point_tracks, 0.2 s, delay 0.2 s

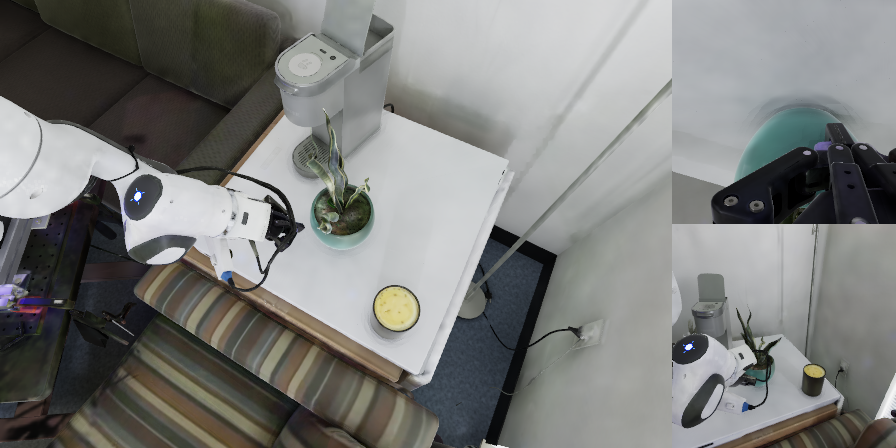R -83 8 791, 56 14 82, -40 -82 41, 0. Camera 778, 0 -45 -89
0: (257.2, 219.4, 0.692)
1: (299.4, 231.5, 0.787)
2: (296.1, 223.9, 0.795)

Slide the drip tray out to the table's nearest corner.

0: (254.9, 197.6, 0.720)
1: (296.6, 208.5, 0.815)
2: (292.8, 201.7, 0.823)
